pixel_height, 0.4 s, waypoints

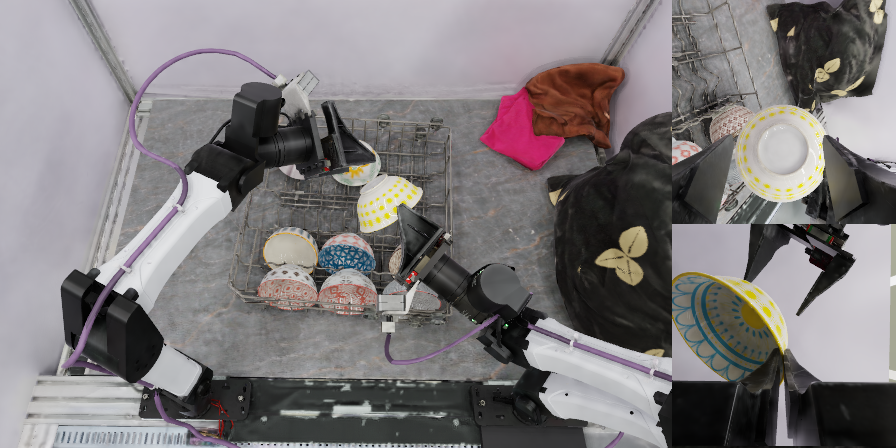R 92 683 386, -76 -16 63, -1 -97 -25, 4. L 18 667 482, 82 38 43, 53 -78 -33, 73. Camera 978, -2 88 48, 100 2 0

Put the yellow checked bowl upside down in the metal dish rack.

R401215292499500499496 L363170300498505502501
